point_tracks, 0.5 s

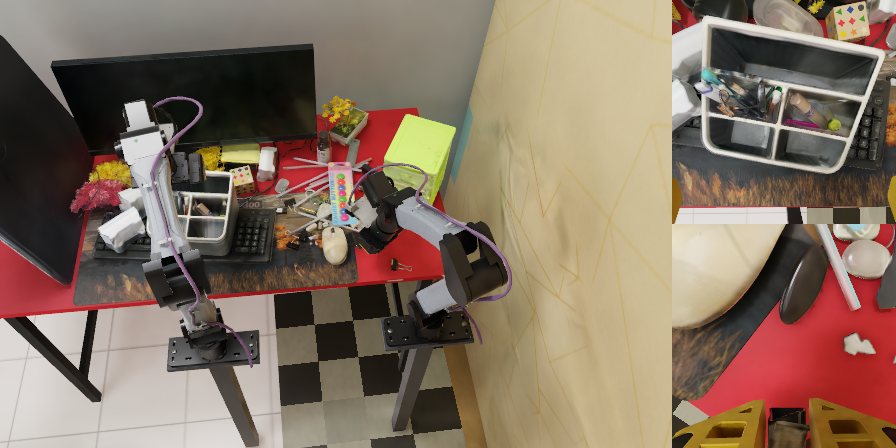R 89 46 1428, -22 37 91, 71 -58 40, 16. L -353 -103 1248, -3 13 99, 99 -10 5, 93. Camera 1265, 0 -58 -82
0: (386.2, 224.8, 1.319)
1: (367.0, 246.8, 1.421)
2: (376.8, 238.2, 1.435)
10: (157.5, 163.0, 1.129)
11: (198.9, 173.6, 1.251)
12: (146.2, 178.8, 1.245)

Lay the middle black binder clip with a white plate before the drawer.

0: (393.1, 238.7, 1.344)
1: (374.3, 258.2, 1.446)
2: (379.1, 253.0, 1.455)
10: (157.5, 162.9, 1.129)
11: (198.9, 173.6, 1.251)
12: (146.2, 178.8, 1.245)
